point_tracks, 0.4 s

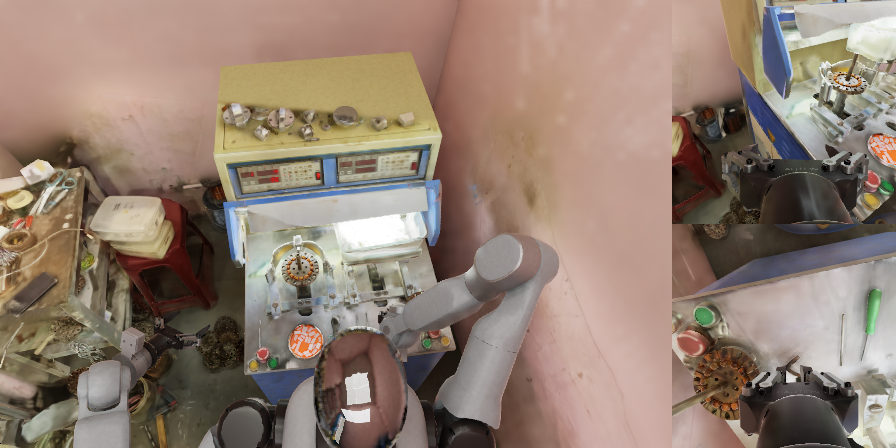R 174 291 1253, 4 10 99, -100 -4 4, 22. L -396 265 1103, 34 -26 90, 91 33 -25, 101. Camera 1226, -1 -56 -83
0: (394.5, 320.2, 1.134)
1: (397.0, 315.3, 1.253)
2: (383.9, 314.7, 1.254)
10: (163.7, 341.1, 0.994)
11: (213.0, 326.8, 1.088)
12: (177.7, 310.1, 1.118)

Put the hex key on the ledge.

0: (393.7, 321.0, 1.141)
1: (392.7, 315.8, 1.260)
2: (386.5, 315.5, 1.261)
